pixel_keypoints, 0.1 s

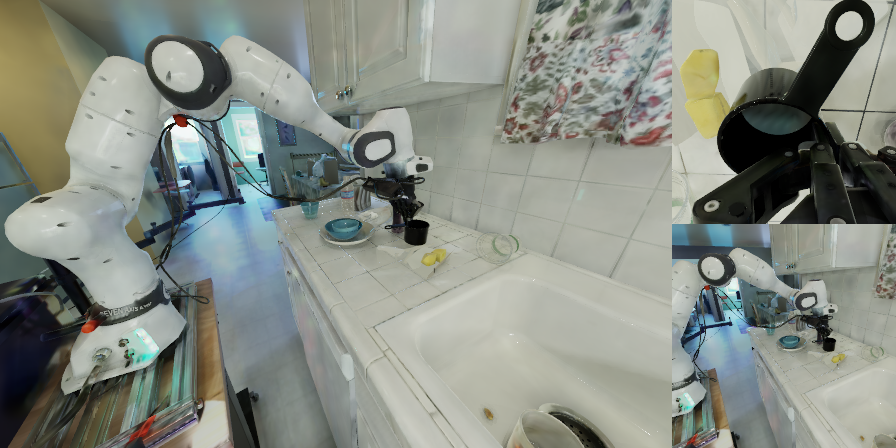R 237 -5 701, 30 84 45, -46 -29 84, 5. Camera 585, -7 -92 -38

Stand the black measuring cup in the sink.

R567448500574498505572497493
